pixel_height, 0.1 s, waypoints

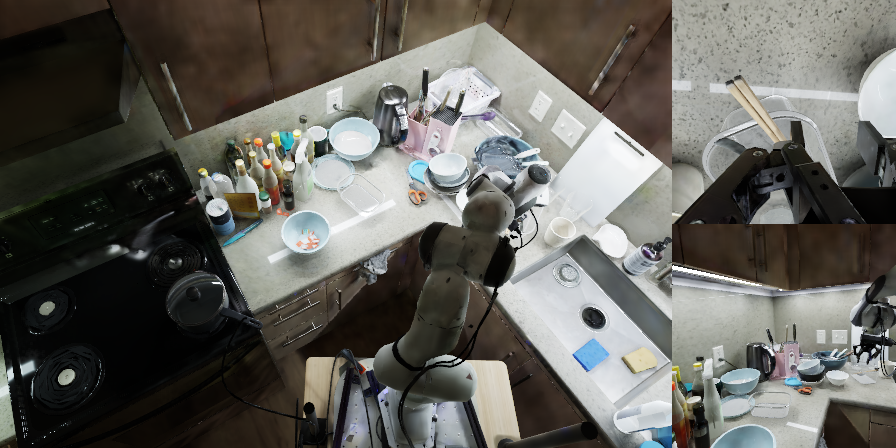R 600 1304 859, 4 97 24, -61 -16 77, 45. Camera 1456, 0 85 53, 100 0 0

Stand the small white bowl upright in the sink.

R498211151505520505499
